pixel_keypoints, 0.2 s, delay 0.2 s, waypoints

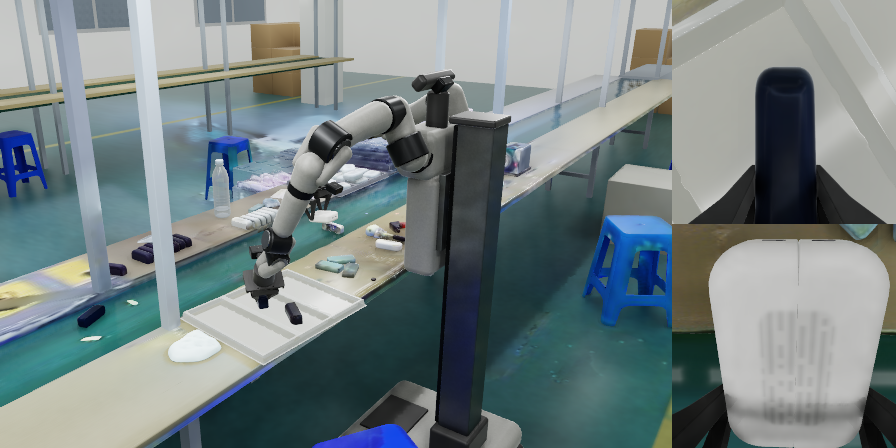R -62 -31 2068, 14 96 25, -58 28 -76, 59. L -204 200 1723, -15 63 76, 96 -11 27, 27. Camera 807, 0 -94 -34

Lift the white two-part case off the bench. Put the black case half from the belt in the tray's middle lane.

R476433500484484493478489508 L429571500429608498422609502
